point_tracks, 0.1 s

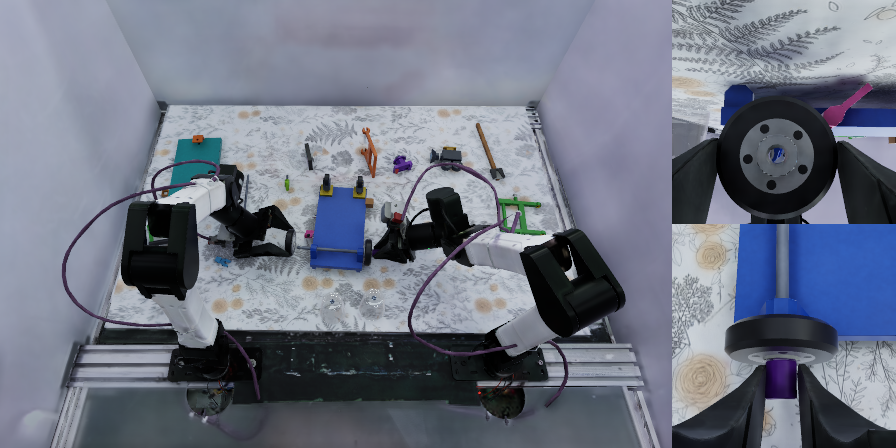R 97 62 971, -91 15 39, 9 -85 52, 17. L -123 43 1000, 53 48 70, 10 -86 51, 63. Camera 937, -1 -50 -86
0: (429.1, 244.1, 0.924)
1: (377.5, 257.7, 0.962)
2: (378.1, 243.7, 0.981)
10: (251.2, 217.5, 0.915)
11: (287.5, 227.0, 1.021)
12: (281.8, 257.5, 0.979)

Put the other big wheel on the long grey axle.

0: (429.2, 244.2, 0.924)
1: (377.7, 254.5, 0.966)
2: (378.0, 246.9, 0.977)
10: (251.4, 219.9, 0.914)
11: (286.1, 236.6, 1.010)
12: (283.4, 252.3, 0.987)
